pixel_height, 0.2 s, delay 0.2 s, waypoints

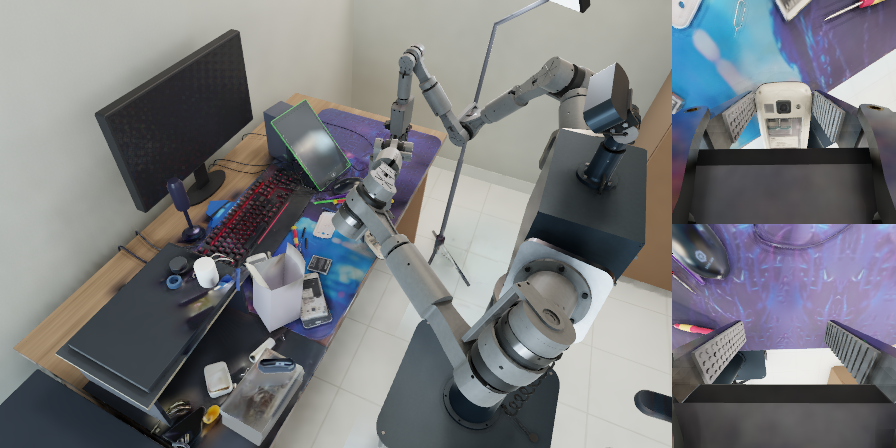R 212 908 1213, 3 100 3, 46 -4 89, 81. L 109 967 894, 2 100 5, 88 -4 48, 61. Camera 1010, 0 72 69, 100 0 0

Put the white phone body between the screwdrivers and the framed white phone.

L353231048500500500493
